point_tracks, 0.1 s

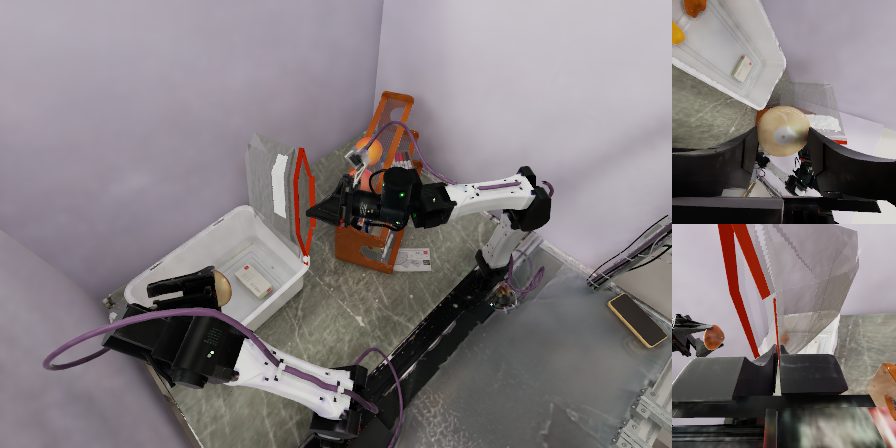R -50 -32 801, -96 -21 19, 26 -37 89, 2. L -234 119 679, -33 -32 89, -5 -94 -35, 68. Camera 1049, 0 -58 -81
0: (367.0, 221.1, 0.778)
1: (311.5, 211.0, 0.791)
2: (314.7, 207.6, 0.810)
10: (210.1, 325.2, 0.572)
11: (204.4, 267.1, 0.664)
12: (212.6, 309.1, 0.695)

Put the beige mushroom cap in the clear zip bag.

0: (366.9, 221.0, 0.778)
1: (311.6, 210.8, 0.792)
2: (314.5, 207.7, 0.810)
10: (236.6, 310.4, 0.576)
11: (229.5, 258.3, 0.671)
12: (236.8, 294.5, 0.697)
